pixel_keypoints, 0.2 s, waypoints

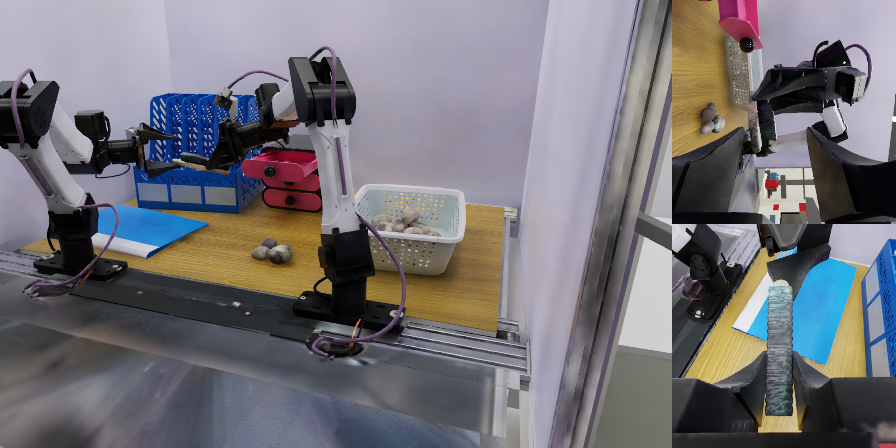R -300 -151 1196, -97 25 8, -2 -35 93, 24. L -391 -175 1201, 93 -13 34, 1 -92 -39, 64. Camera 493, 0 -93 -36

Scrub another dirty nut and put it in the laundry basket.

R418381492371405512374403493 L269407485320376498325423492
